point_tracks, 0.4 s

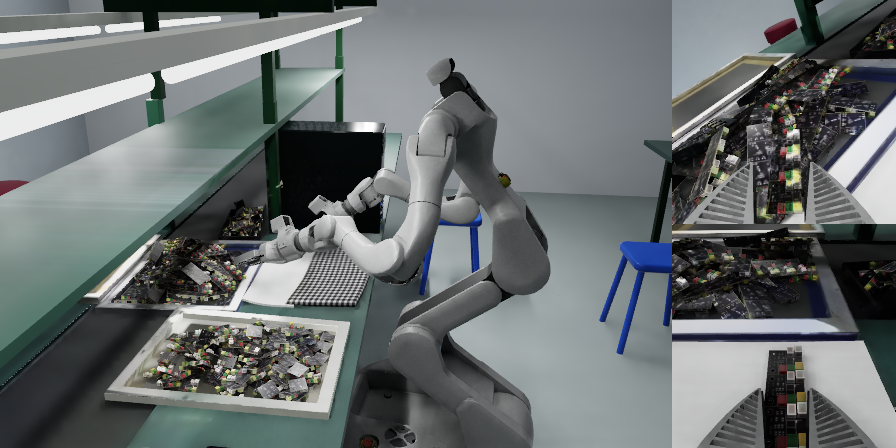R -144 91 2121, -75 59 29, 9 -34 94, 39. L -284 117 1908, -76 27 59, 64 12 76, 47. Base. Camera 841, 0 -94 -34
0: (320.4, 230.0, 2.087)
1: (293.0, 253.7, 2.094)
2: (295.7, 247.1, 2.149)
10: (271.4, 252.5, 1.836)
11: (252.6, 262.6, 1.933)
12: (236.2, 261.0, 1.882)
base: (0.000, 0.000, 0.000)

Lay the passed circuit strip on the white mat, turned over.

0: (321.3, 229.1, 2.087)
1: (293.6, 253.7, 2.087)
2: (297.0, 245.6, 2.156)
10: (267.7, 256.3, 1.843)
11: (249.4, 266.3, 1.940)
12: (232.9, 264.6, 1.890)
